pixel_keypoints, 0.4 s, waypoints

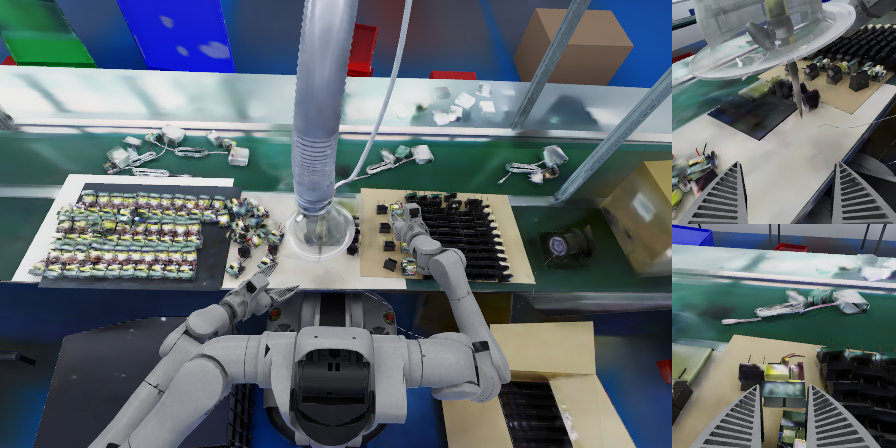R 224 -34 1413, -9 -36 93, 99 -12 5, 43. L -156 163 1229, 51 -27 82, 69 69 -21, 86. Camera 1245, 2 -54 -84

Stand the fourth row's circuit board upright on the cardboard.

R568493525556477526571479523 L416599498456594496428560504
